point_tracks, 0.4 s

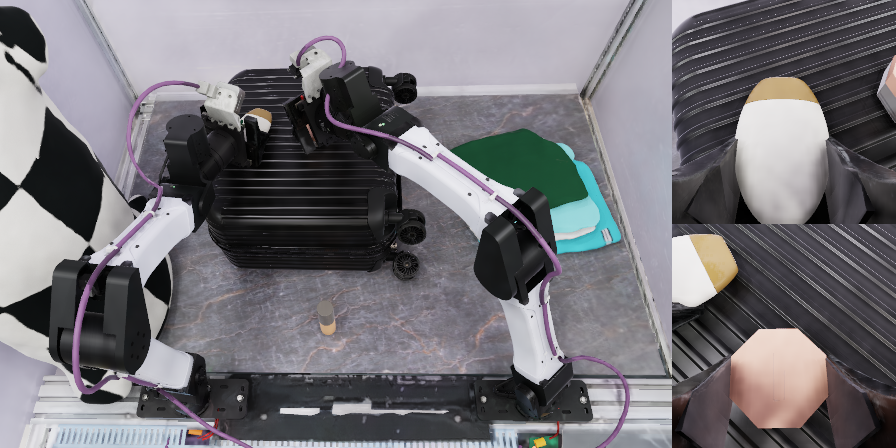R -49 -188 939, -55 -34 76, 76 -58 29, 63. L -161 -178 956, 40 -68 62, 92 32 -24, 53. Camera 969, -4 -49 -87
0: (345.9, 137.0, 0.848)
1: (292.3, 135.2, 0.927)
2: (326.8, 112.2, 0.951)
10: (217.3, 169.1, 0.882)
11: (268.6, 136.2, 0.947)
12: (234.8, 125.5, 0.964)

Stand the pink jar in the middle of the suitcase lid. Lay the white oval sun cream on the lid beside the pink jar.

0: (345.9, 137.0, 0.848)
1: (287.4, 138.4, 0.923)
2: (331.4, 109.2, 0.954)
10: (217.2, 169.3, 0.886)
11: (275.2, 135.9, 0.943)
12: (226.3, 120.5, 0.967)
